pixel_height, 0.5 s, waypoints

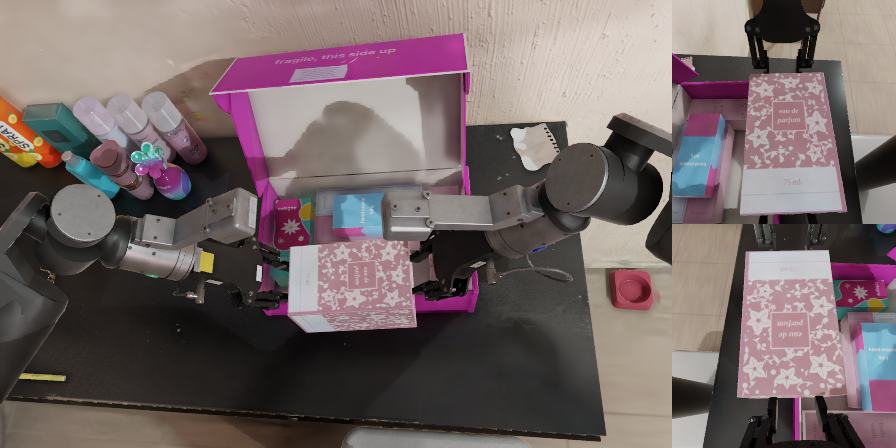R -8 618 212, -61 79 0, 1 0 100, 35. L -188 618 212, 61 79 1, 1 0 -100, 36. Camera 838, -17 89 42, 98 19 0

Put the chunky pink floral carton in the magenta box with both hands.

R415228210500503500499 L291233211500504499499
